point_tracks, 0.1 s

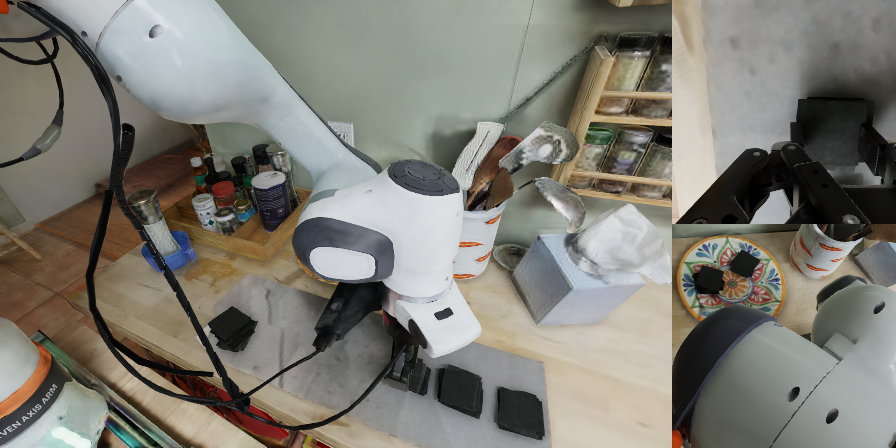R 109 229 519, 7 81 59, 39 -56 73, 45. Camera 524, -7 -81 -58
0: (409.9, 320.9, 0.448)
1: (399.8, 388.2, 0.495)
2: (409.8, 351.5, 0.543)

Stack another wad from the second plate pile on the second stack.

0: (414.2, 321.6, 0.450)
1: (401.5, 398.4, 0.485)
2: (415.7, 344.5, 0.555)
